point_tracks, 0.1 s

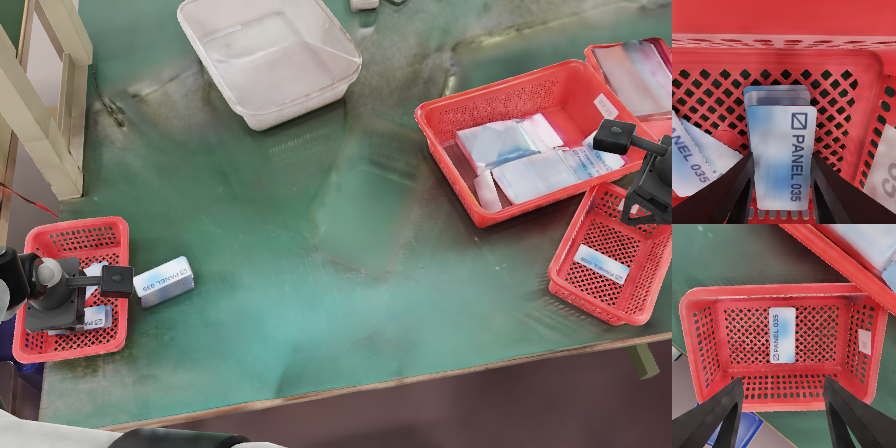R 421 -26 823, -12 44 89, 55 -72 43, 51. L -391 141 881, 0 53 85, 17 84 -52, 34. Camera 850, 0 -52 -85
0: (691.9, 159.3, 0.716)
1: (627.0, 223.5, 0.807)
2: (643.5, 188.0, 0.838)
10: (42.7, 282.0, 0.779)
11: (75.6, 334.1, 0.867)
12: (77.7, 300.9, 0.895)

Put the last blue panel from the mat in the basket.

0: (691.9, 159.1, 0.716)
1: (627.0, 223.3, 0.807)
2: (643.5, 187.8, 0.838)
10: (43.2, 280.9, 0.778)
11: (75.6, 336.8, 0.863)
12: (77.9, 296.0, 0.898)
